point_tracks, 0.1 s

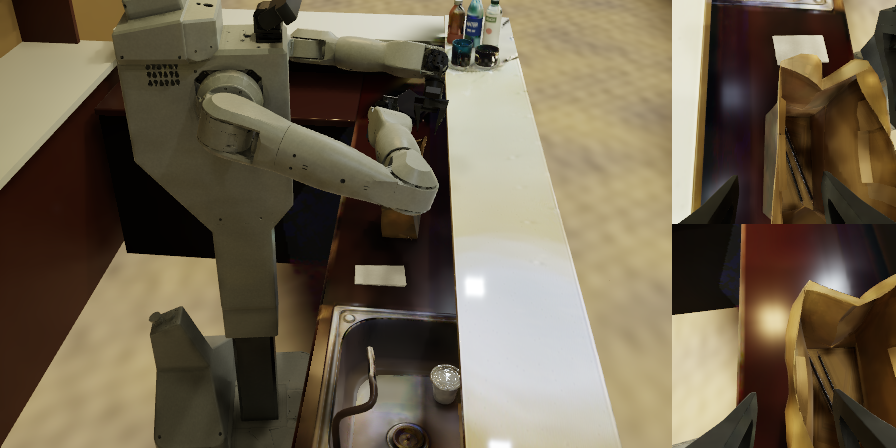R 147 -257 2160, 6 18 98, 98 17 -9, 46. L 275 -288 2179, -18 98 -10, -98 -17 10, 50. Base. Head -6 57. Camera 1495, 0 -83 -56
0: (385.3, 126.4, 2.042)
1: (374.3, 136.9, 2.163)
2: (395.8, 140.5, 2.157)
10: (433.2, 91.0, 2.191)
11: (415.2, 127.2, 2.183)
12: (438.2, 130.8, 2.176)
base: (0.000, 0.000, 0.000)
head: (-0.105, 1.003)

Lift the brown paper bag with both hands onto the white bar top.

0: (385.7, 133.4, 2.054)
1: (374.9, 143.4, 2.175)
2: (396.6, 147.1, 2.168)
10: (433.0, 96.0, 2.205)
11: (415.4, 132.2, 2.198)
12: (438.1, 135.6, 2.191)
